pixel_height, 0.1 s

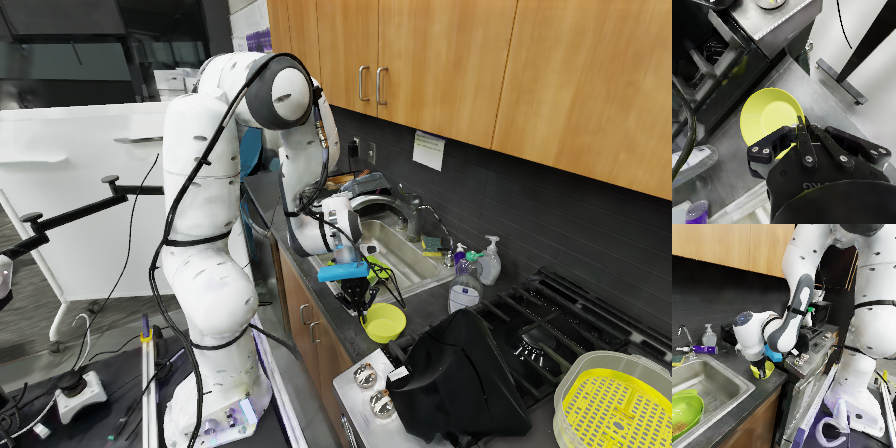R 45 671 674, 19 90 -40, -92 31 26, 5. Camera 834, -2 48 88, 100 5 0

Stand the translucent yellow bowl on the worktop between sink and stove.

R363319161501500500498
